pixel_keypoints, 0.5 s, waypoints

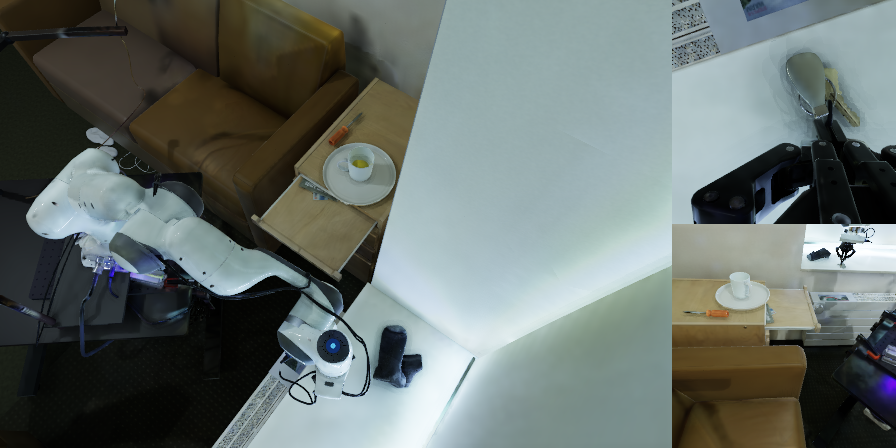R -6 416 1210, 0 46 89, 83 -50 26, 6. Camera 1354, -1 -46 -89

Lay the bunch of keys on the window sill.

R496708500490726497503711502
